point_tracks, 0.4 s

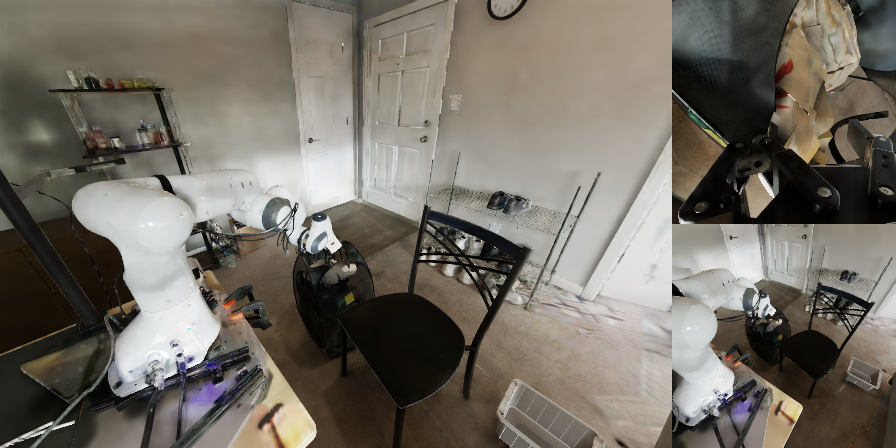R -27 197 1344, 13 67 73, 6 -74 66, 67. Camera 608, -4 -89 -46
0: (327.6, 246.9, 1.256)
1: (330.5, 266.8, 1.315)
2: (331.7, 253.4, 1.373)

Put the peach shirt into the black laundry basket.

0: (326.4, 239.2, 1.221)
1: (329.4, 260.0, 1.281)
2: (330.7, 246.5, 1.339)
